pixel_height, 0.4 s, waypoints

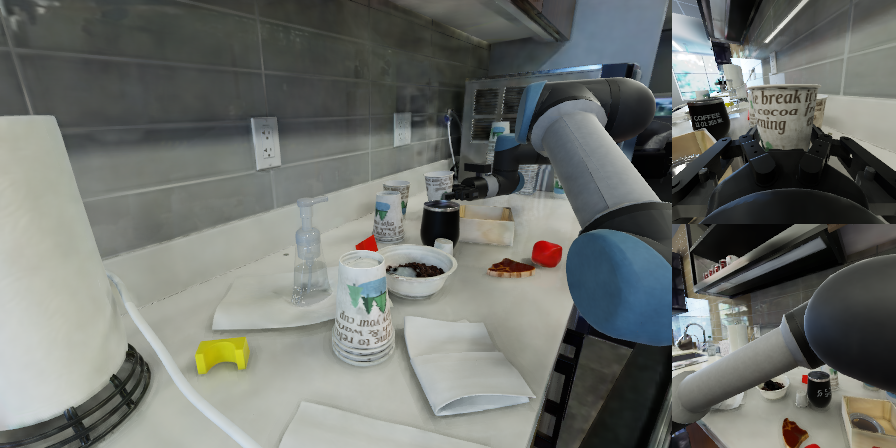R 302 239 971, -95 4 -31, -31 5 95, 71. Camera 316, -1 31 95, 100 4 0

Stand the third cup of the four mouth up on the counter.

R438203050505501501499
